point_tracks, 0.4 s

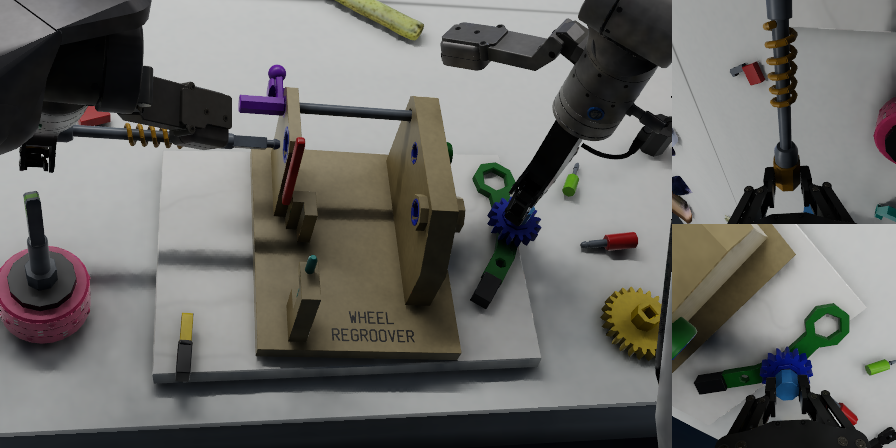R 182 -18 908, -19 56 81, 57 -61 55, 21. L -249 -81 770, -37 6 93, -3 100 -8, 24. Camera 750, 19 -56 -81
0: (571.4, 126.7, 0.811)
1: (512.7, 218.1, 0.897)
2: (532.0, 193.3, 0.919)
10: (45.6, 98.4, 0.659)
11: (32.7, 152.1, 0.768)
12: (35.8, 99.8, 0.772)

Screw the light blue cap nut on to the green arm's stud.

0: (576.8, 146.5, 0.799)
1: (513.2, 243.1, 0.879)
2: (540.7, 208.0, 0.911)
10: (45.6, 98.6, 0.659)
11: (33.7, 137.8, 0.769)
12: (35.1, 113.8, 0.771)
